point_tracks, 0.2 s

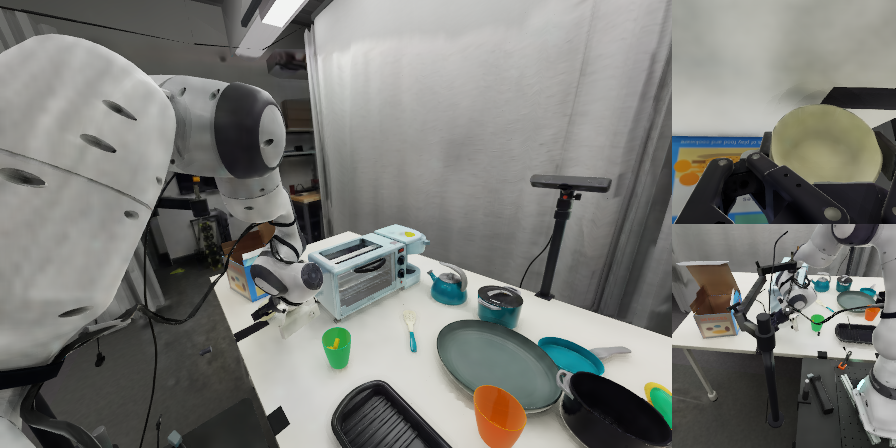R -237 301 797, -52 51 69, -67 25 -70, 82. Camera 538, -9 -95 -29
0: (280.4, 300.9, 0.715)
1: (280.3, 303.1, 0.833)
2: (254.7, 318.2, 0.762)

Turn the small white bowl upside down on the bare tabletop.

0: (283.0, 301.4, 0.727)
1: (278.7, 306.1, 0.831)
2: (263.7, 315.4, 0.789)
